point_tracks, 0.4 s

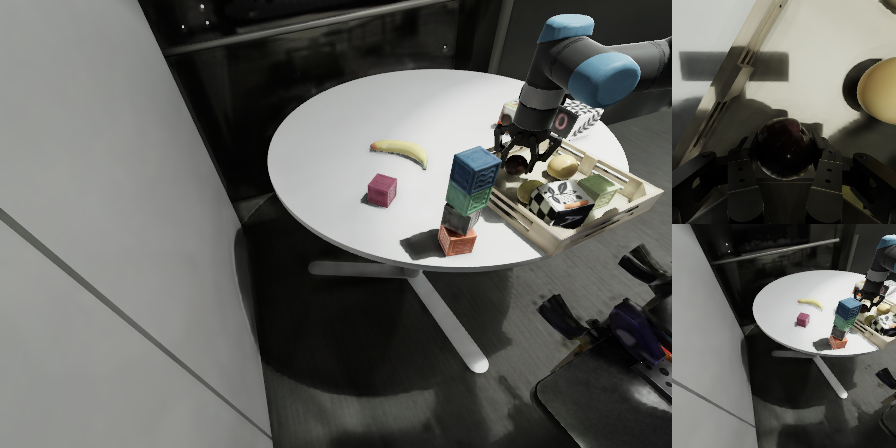R 432 -143 770, 9 70 71, 83 34 -44, 45. Camera 533, -9 -69 -71
0: (533.8, 117.3, 0.685)
1: (502.0, 160.7, 0.784)
2: (531.2, 167.7, 0.756)

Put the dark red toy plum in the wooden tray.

0: (532.7, 121.0, 0.691)
1: (510.0, 165.8, 0.782)
2: (521.3, 168.5, 0.771)
